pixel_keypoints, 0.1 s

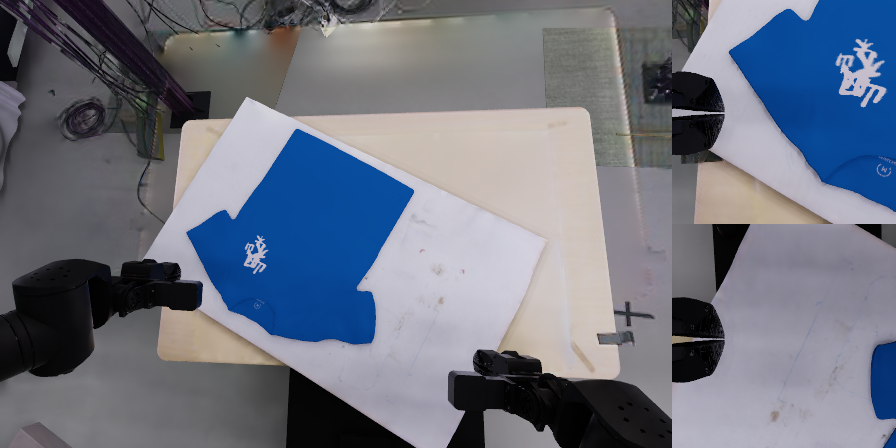R 272 264 739, -8 12 99, 6 -99 12, 0. L -348 110 843, 5 0 100, -8 100 1, 0. Camera 881, -12 -20 -97

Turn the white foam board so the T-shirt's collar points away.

R673706507642690507641674506 L325603488354599489353581490
